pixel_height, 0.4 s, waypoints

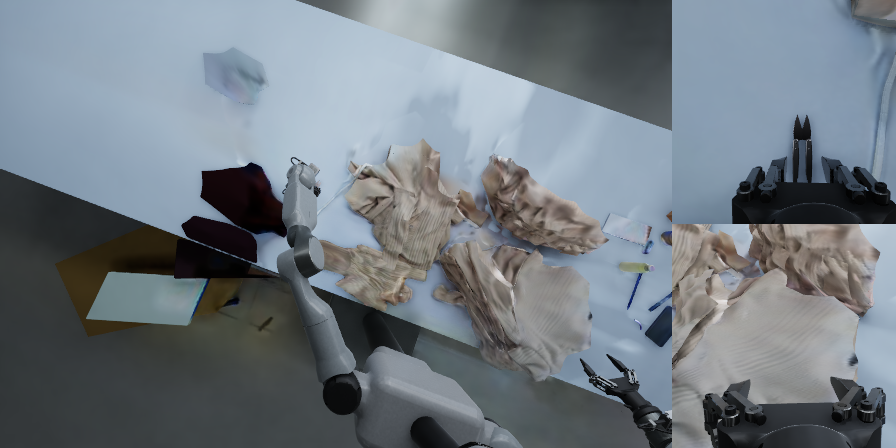R 847 1060 -363, -10 82 57, 99 1 16, 89. L -108 1355 255, 8 99 9, 80 -1 -60, 41. Camera 1385, -1 100 8, 100 1 0

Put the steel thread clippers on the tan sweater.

L312190016499501502499
